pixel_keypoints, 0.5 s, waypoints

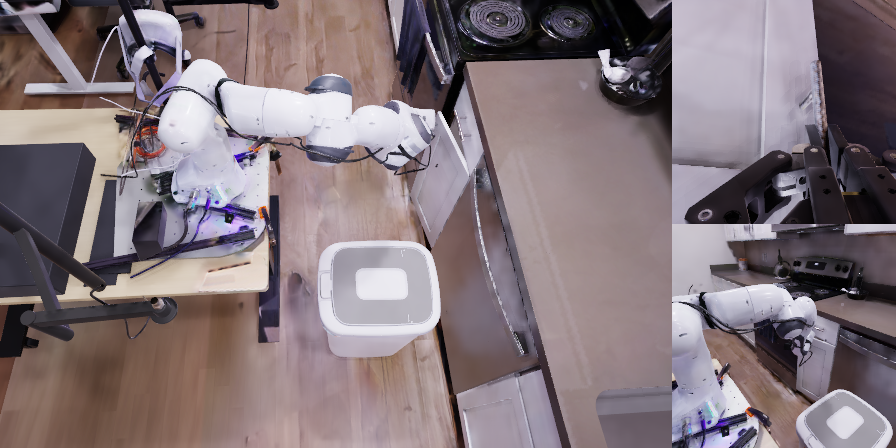R 346 -348 1607, 53 -1 85, -59 -72 36, 10. Camera 989, 2 -45 -89

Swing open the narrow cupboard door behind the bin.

R560382475569382484564378480
